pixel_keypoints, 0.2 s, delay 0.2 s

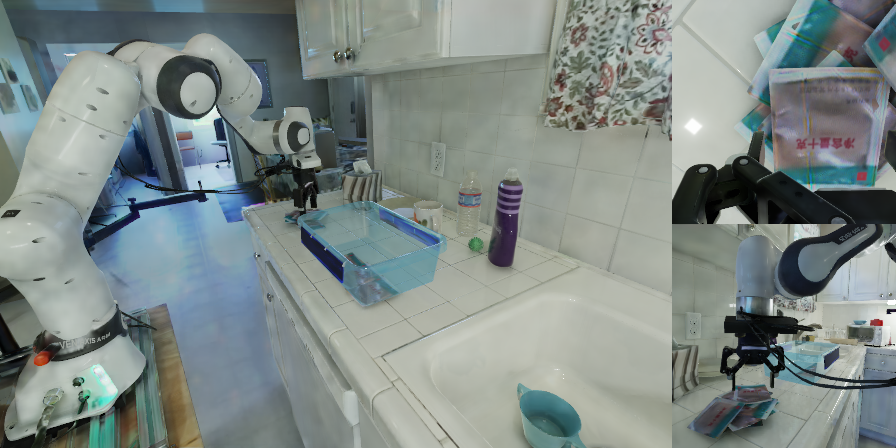R -94 -39 1134, 8 93 37, 33 -37 87, 88. Camera 438, -7 -92 -38

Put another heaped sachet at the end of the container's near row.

R470436505468495501481478508
